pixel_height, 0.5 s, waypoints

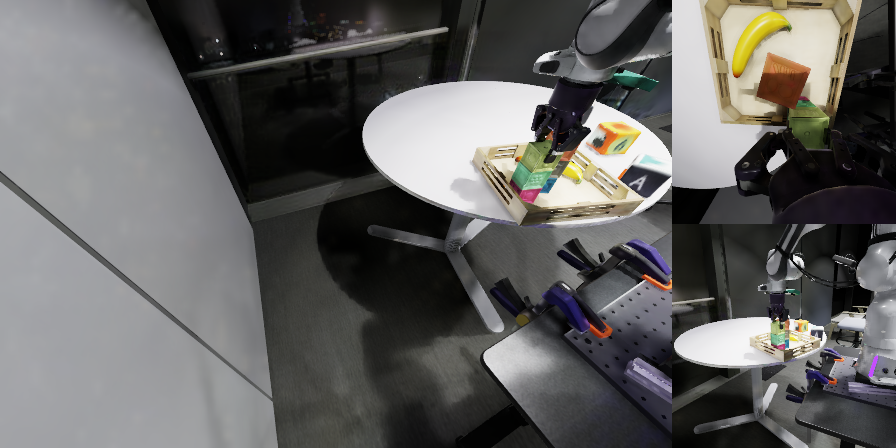R 472 393 573, 0 100 -2, 9 -2 -100, 49. Camera 543, -6 72 69, 100 8 0

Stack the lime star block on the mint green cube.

R542153149501500500460
